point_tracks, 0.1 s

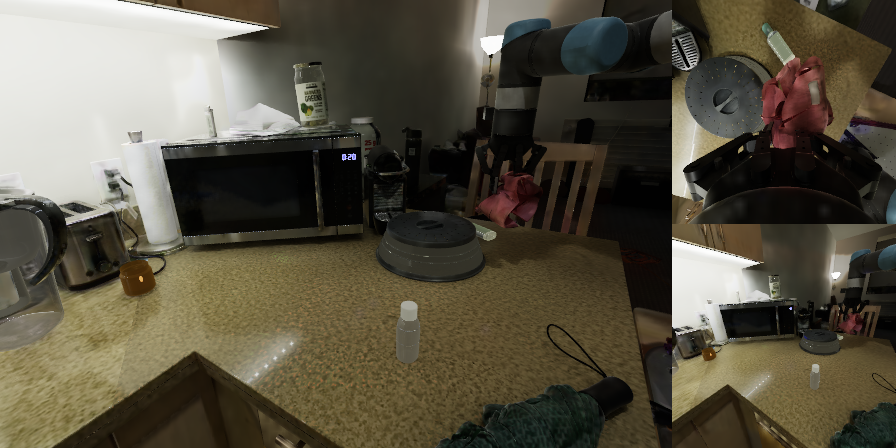R 362 -84 710, 5 93 37, 97 4 -23, 28. Camera 390, -5 -93 -36
0: (512.6, 126.9, 0.666)
1: (492.2, 184.6, 0.716)
2: (516.5, 184.9, 0.705)

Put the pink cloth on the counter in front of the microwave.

0: (477.1, 124.6, 0.652)
1: (465.7, 183.6, 0.700)
2: (476.1, 184.0, 0.693)
